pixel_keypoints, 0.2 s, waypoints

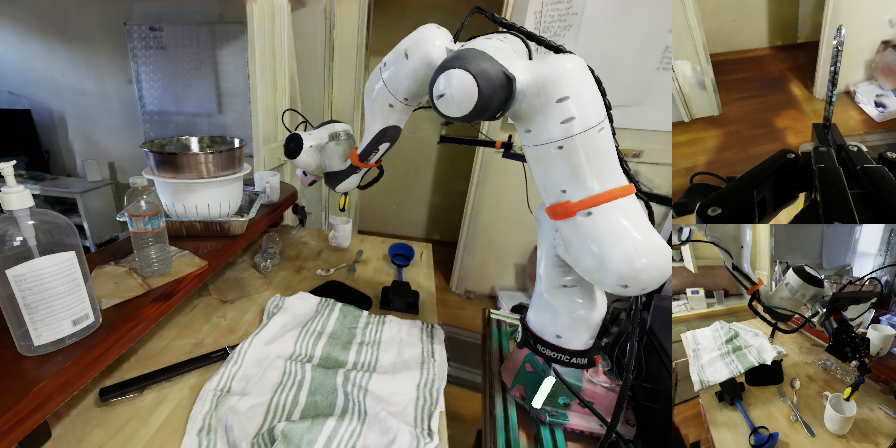R 39 -164 1115, 43 9 90, 88 21 -44, 6. Camera 519, 4 -93 -38

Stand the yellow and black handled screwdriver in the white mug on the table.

R494443509507451507512452511
